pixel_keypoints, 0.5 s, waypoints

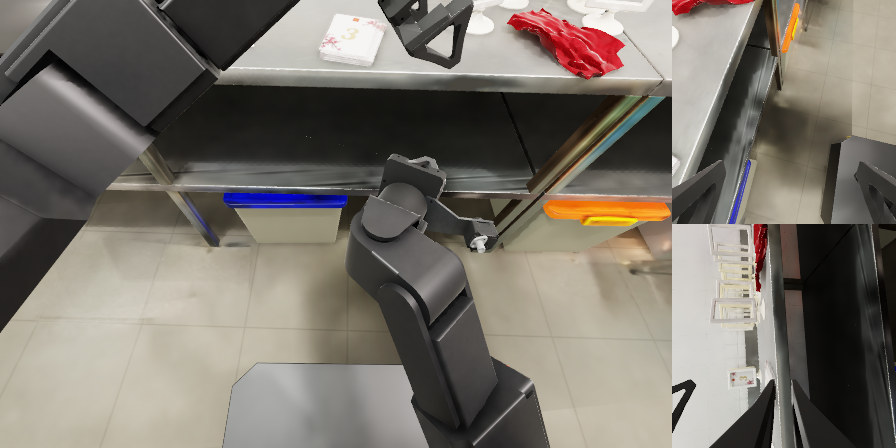R 124 -77 411, 49 -59 64, -9 69 72, 13. L 119 -231 363, 61 26 75, 22 85 -48, 99. Base. Camera 366, 2 -50 -87

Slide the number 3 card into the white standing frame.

R557492500594399496586432504 L550107500 B519516501
